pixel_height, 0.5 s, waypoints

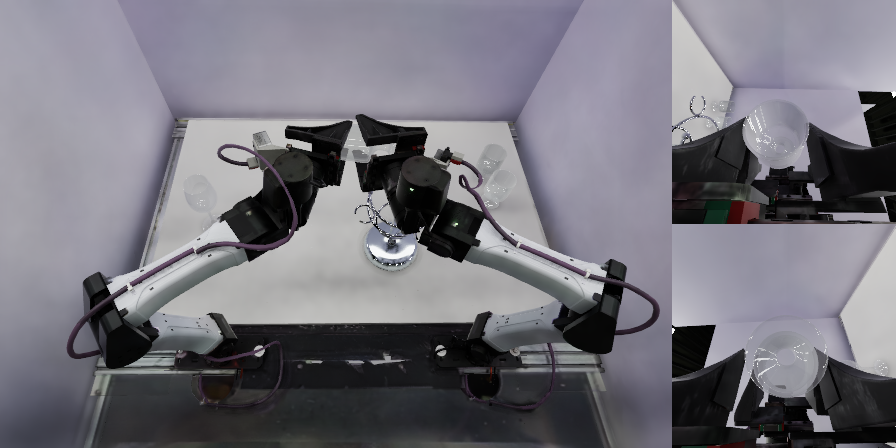R 65 530 501, -20 3 98, 0 100 -3, 86. L 24 538 503, 27 4 96, 2 -100 4, 68. Camera 957, 2 86 51, 100 -3 0

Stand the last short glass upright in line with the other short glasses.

R370149423498500497500 L336140418500500499487
